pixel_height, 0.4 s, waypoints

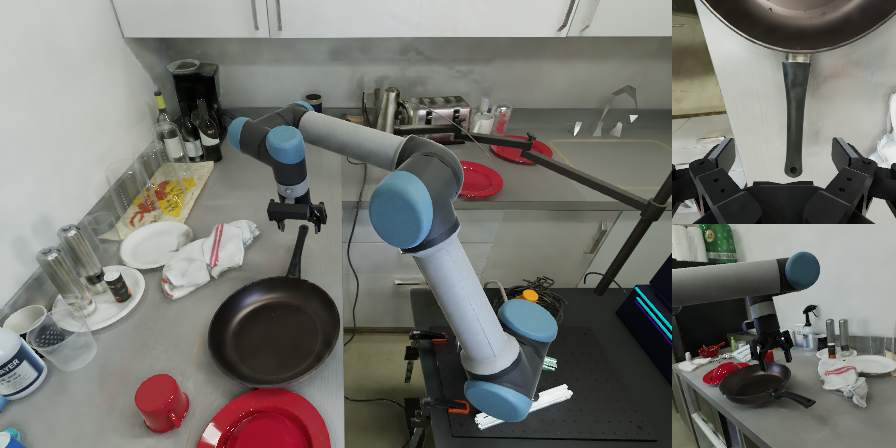R -96 626 762, 3 98 20, -99 1 11, 85. Camera 801, 0 62 78, 100 0 0

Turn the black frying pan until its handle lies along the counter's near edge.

R300227181500500500499
